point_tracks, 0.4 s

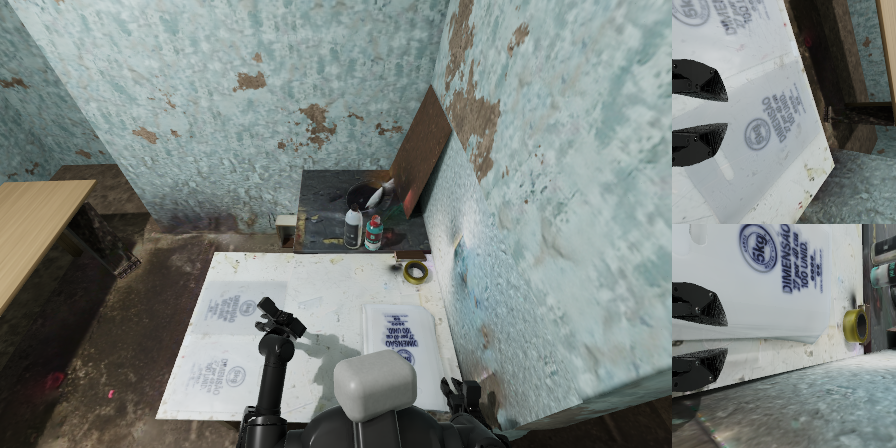R 435 603 1169, 2 -14 99, 100 1 -2, 24. L -313 395 1247, -66 14 74, 51 -64 58, 24. Camera 1353, 0 -67 -75
0: (460.5, 402.6, 1.050)
1: (442.8, 379.9, 1.169)
2: (454.4, 380.2, 1.168)
10: (274.9, 322.8, 1.158)
11: (263.6, 315.6, 1.259)
12: (256.6, 324.3, 1.234)

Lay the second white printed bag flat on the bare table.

0: (460.6, 402.8, 1.049)
1: (442.9, 380.1, 1.168)
2: (454.5, 380.4, 1.167)
10: (282.8, 320.9, 1.165)
11: (272.7, 312.7, 1.271)
12: (265.2, 321.2, 1.247)
